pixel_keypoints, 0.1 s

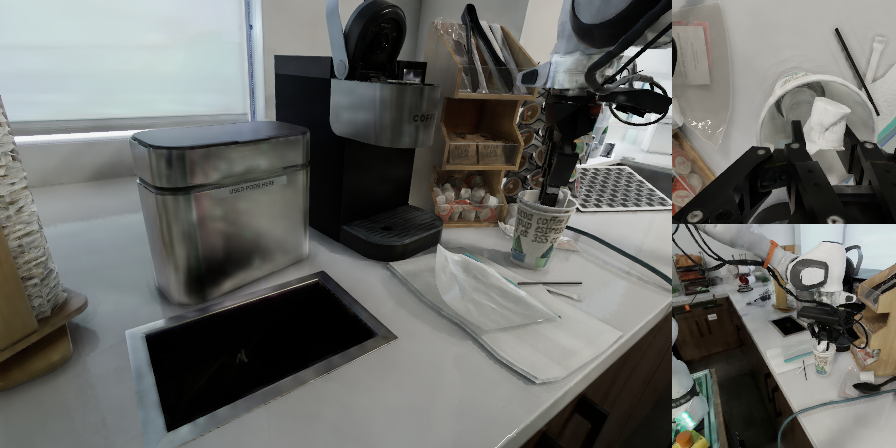R 355 -44 600, -3 92 39, -37 35 -86, 29. Camera 319, 4 -91 -41

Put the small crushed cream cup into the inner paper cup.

R731364506708466505712477513
